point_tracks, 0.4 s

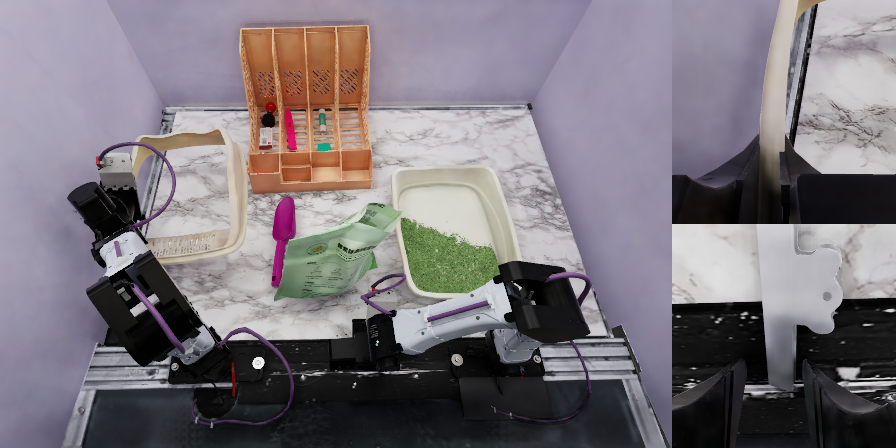R 79 291 887, -1 17 98, 100 2 1, 45. L -477 -62 934, -26 -59 76, 96 -7 28, 11. Camera 928, 1 -50 -87
0: (378.6, 367.0, 0.768)
1: (357.3, 357.3, 0.886)
2: (387.0, 357.7, 0.887)
10: (121.0, 228.3, 0.843)
11: (135.6, 196.6, 0.938)
12: (120.9, 197.3, 0.930)

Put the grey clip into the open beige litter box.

0: (378.5, 366.6, 0.770)
1: (367.0, 357.2, 0.888)
2: (376.3, 357.3, 0.889)
10: (120.9, 228.1, 0.842)
11: (133.0, 196.6, 0.937)
12: (123.4, 197.0, 0.931)
